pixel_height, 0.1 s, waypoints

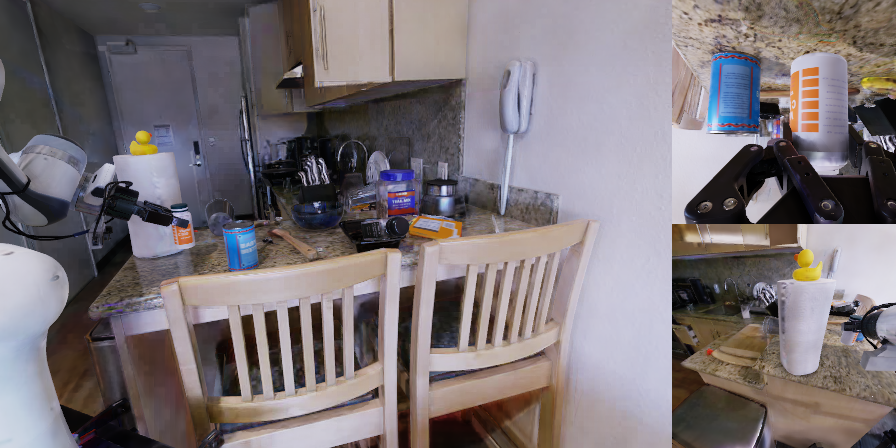R -398 212 861, 77 47 42, -48 0 88, 49. Camera 330, -1 27 96, 100 6 0

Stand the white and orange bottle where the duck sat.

R182232095499501501460
